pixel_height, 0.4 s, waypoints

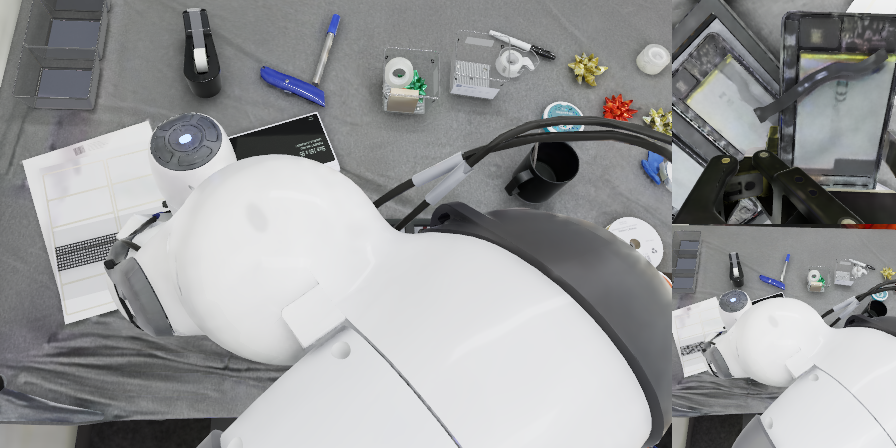R -117 823 267, -2 100 1, -76 -2 66, 76. Camera 899, 6 93 35, 100 -7 0

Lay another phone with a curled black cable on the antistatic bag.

R127236070498550497460
